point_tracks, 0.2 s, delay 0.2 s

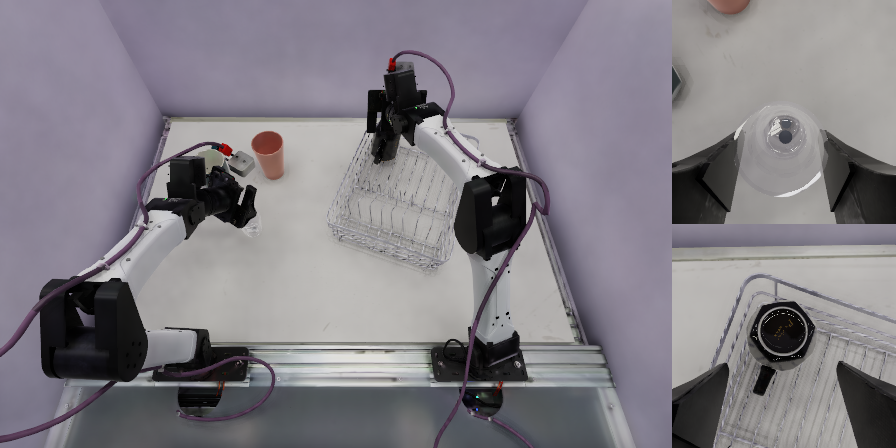R 146 -266 929, 1 -41 91, 100 1 -1, 87. L -226 -45 854, 40 -23 89, 83 49 -25, 62. Camera 855, 0 -49 -87
0: (398.2, 130.9, 0.819)
1: (371.1, 123.0, 0.929)
2: (411.9, 123.2, 0.928)
10: (206.6, 215.5, 0.748)
11: (255.8, 213.6, 0.844)
12: (229.9, 197.4, 0.865)

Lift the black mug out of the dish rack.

0: (393.1, 135.4, 0.867)
1: (367.7, 127.4, 0.977)
2: (406.9, 127.5, 0.976)
10: (210.8, 219.9, 0.773)
11: (251.9, 213.2, 0.874)
12: (239.2, 205.2, 0.885)
